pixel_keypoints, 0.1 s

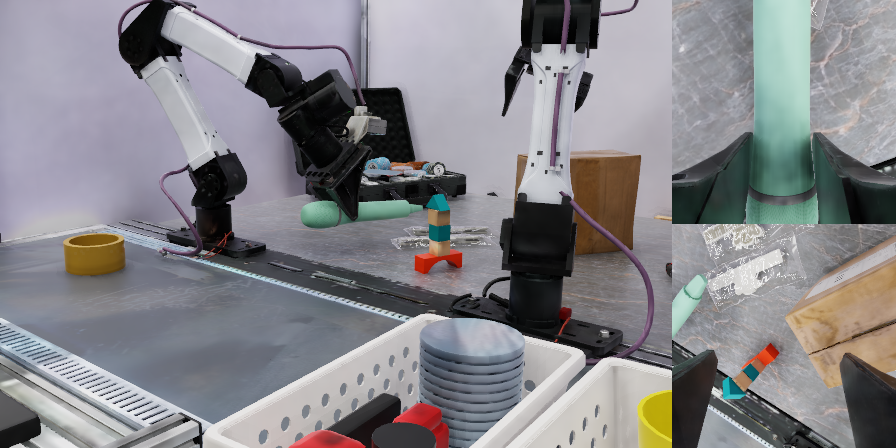R 330 -181 1247, -18 73 66, 90 39 -20, 81. L 19 -25 1260, 59 69 42, 50 10 -86, 39. Camera 339, 0 -97 -23

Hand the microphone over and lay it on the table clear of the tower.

R721245514662312516717356515 L488378507540447511535449485
